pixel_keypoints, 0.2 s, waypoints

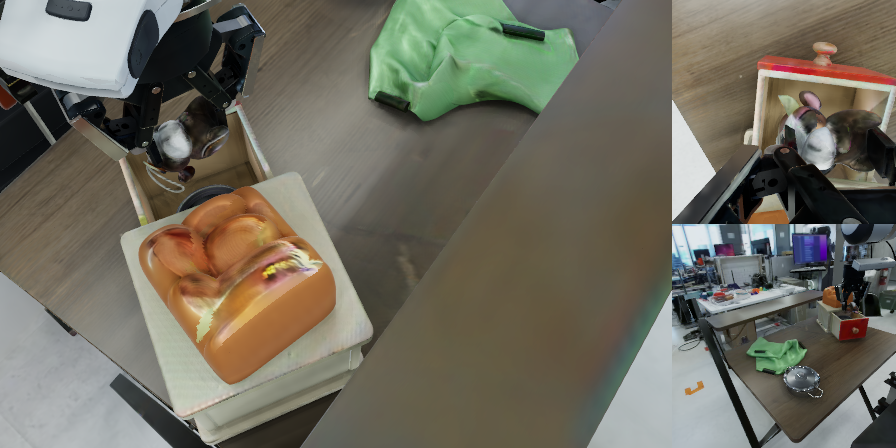R -117 -68 514, -3 42 91, 85 -47 25, 52. Camera 562, 0 -45 -89

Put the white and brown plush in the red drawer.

R304210494326388503362360484
